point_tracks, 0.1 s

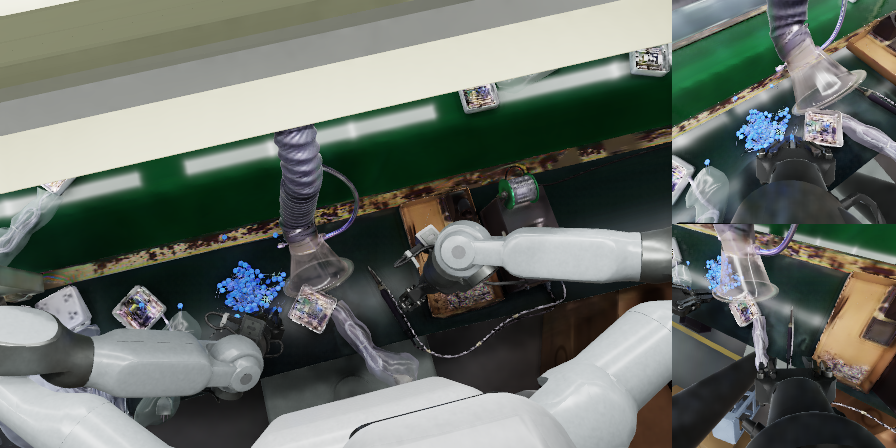R 166 169 1094, -16 43 89, 78 -50 38, 59. L -144 201 1160, 11 -20 97, 95 30 -5, 11. Camera 1235, 0 -23 -97
0: (430.0, 283.4, 0.987)
1: (398.7, 311.4, 1.078)
2: (424.9, 291.2, 1.109)
10: (260.5, 331.5, 1.043)
11: (280.1, 312.6, 1.159)
12: (267.7, 308.5, 1.160)

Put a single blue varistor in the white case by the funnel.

0: (430.0, 283.4, 0.987)
1: (398.6, 311.4, 1.078)
2: (425.1, 291.0, 1.109)
10: (296.8, 340.1, 1.043)
11: (307.7, 318.7, 1.160)
12: (299.2, 317.6, 1.161)
